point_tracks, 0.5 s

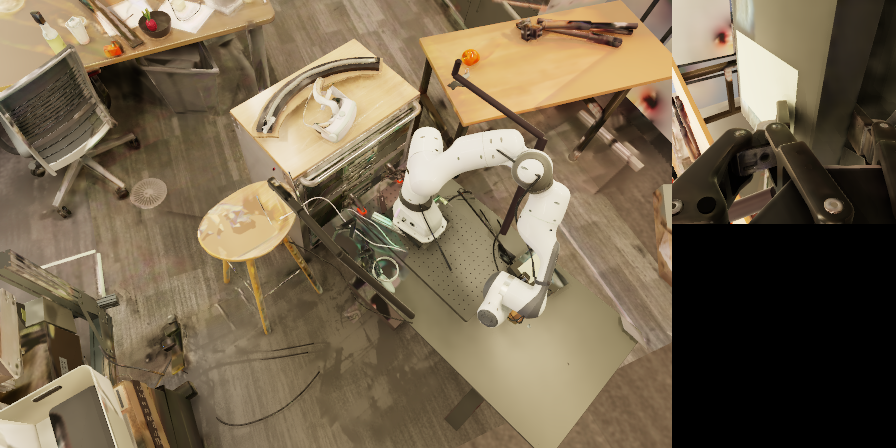R 702 205 1635, 64 -30 71, -44 61 66, 43. Camera 1584, 0 -46 -89
0: (509.6, 291.1, 1.550)
1: (526.7, 273.6, 1.614)
2: (514.7, 282.4, 1.656)

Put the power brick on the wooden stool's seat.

0: (515.1, 287.4, 1.519)
1: (528.3, 272.6, 1.596)
2: (524.2, 275.6, 1.610)
